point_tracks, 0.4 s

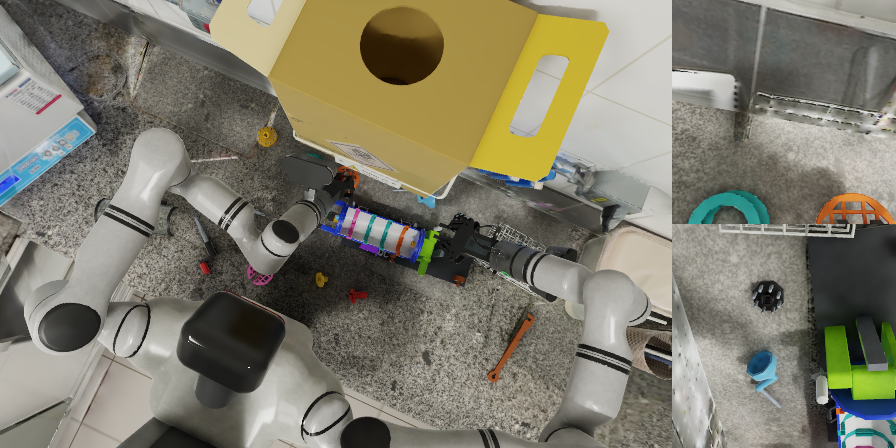R 220 19 776, -48 -25 84, -43 90 3, 19. L 17 -104 875, 35 -43 83, 92 31 -23, 18. Camera 933, 0 -11 -99
0: (491.2, 251.4, 0.675)
1: (447.5, 224.4, 0.775)
2: (439.0, 241.6, 0.776)
10: (323.6, 198.3, 0.775)
11: (350.9, 181.5, 0.870)
12: (335.9, 177.0, 0.879)

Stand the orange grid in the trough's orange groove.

0: (470.2, 252.4, 0.675)
1: (427.0, 222.0, 0.769)
2: (419.6, 240.1, 0.774)
10: (296.3, 190.8, 0.767)
11: (324.4, 172.9, 0.862)
12: (316.5, 171.3, 0.868)
